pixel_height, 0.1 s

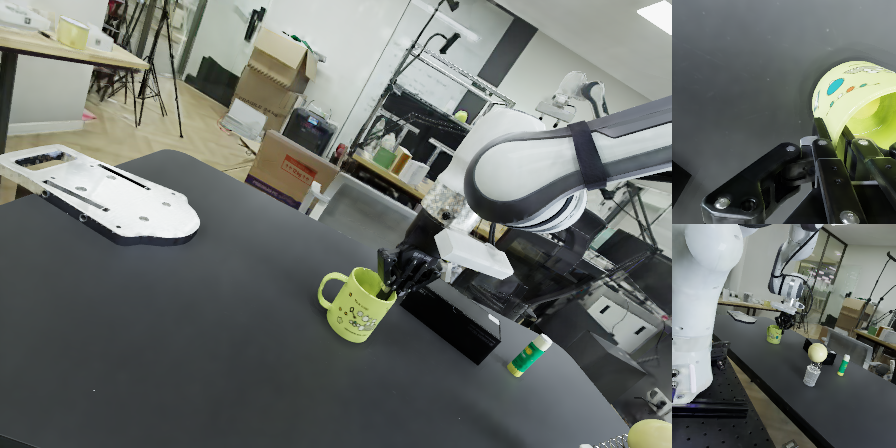R 245 267 480, 0 100 0, -95 0 -33, 7. Camera 343, 19 36 91, 88 -48 0

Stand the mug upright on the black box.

R388296080500500500493
